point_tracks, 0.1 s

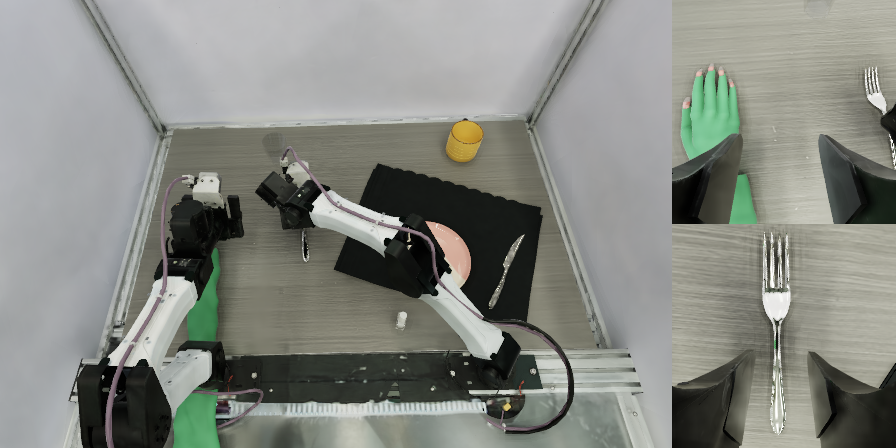R -86 -17 1044, -3 -14 99, 99 -13 1, 39. L -259 -28 935, 5 -60 80, 100 2 -4, 60. Camera 945, -3 -50 -86
0: (300.1, 224.0, 0.925)
1: (291.3, 219.1, 1.044)
2: (314.1, 216.1, 1.044)
10: (208.8, 245.4, 0.840)
11: (241.2, 212.3, 0.934)
12: (207.3, 211.7, 0.937)

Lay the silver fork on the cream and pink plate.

0: (299.5, 225.7, 0.925)
1: (290.1, 219.7, 1.043)
2: (313.1, 217.0, 1.044)
10: (208.7, 245.4, 0.840)
11: (241.3, 212.3, 0.934)
12: (207.2, 211.7, 0.937)
